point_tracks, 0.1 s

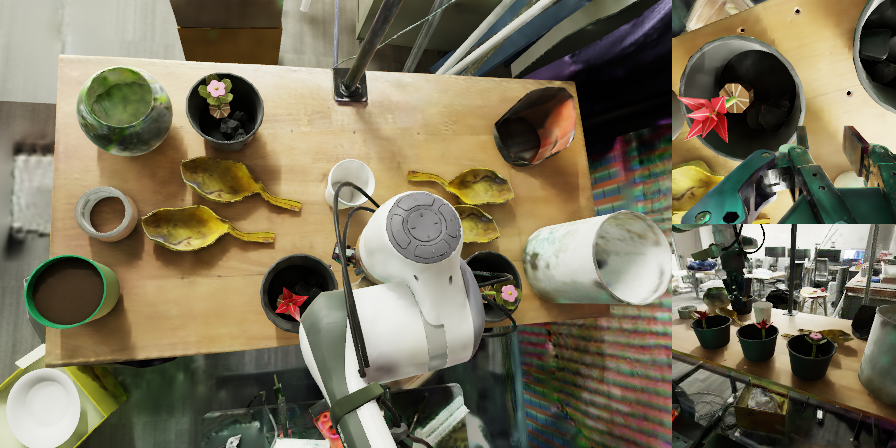R 56 74 704, -7 21 97, -97 -25 -2, 29. Camera 842, 21 -16 -97
0: (381.2, 257.5, 0.587)
1: (382.6, 270.3, 0.704)
2: (354.9, 263.3, 0.704)

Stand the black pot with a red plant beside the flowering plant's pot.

0: (386.8, 264.0, 0.586)
1: (389.0, 274.5, 0.703)
2: (360.9, 268.1, 0.703)
